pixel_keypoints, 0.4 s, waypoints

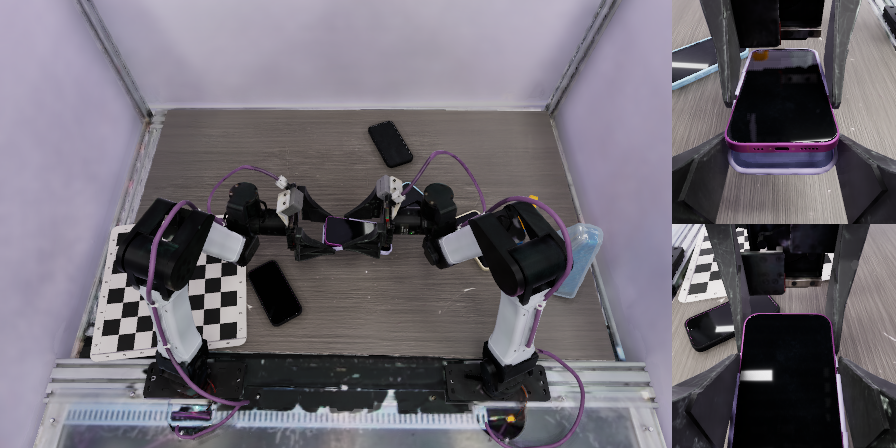R 28 13 955, -100 -1 5, 4 -82 57, 75. L -12 20 968, 100 3 -1, -3 83 -56, 75. Camera 956, -2 -50 -87

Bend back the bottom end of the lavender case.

R569502488512516495513483468 L439508496494525507494492482
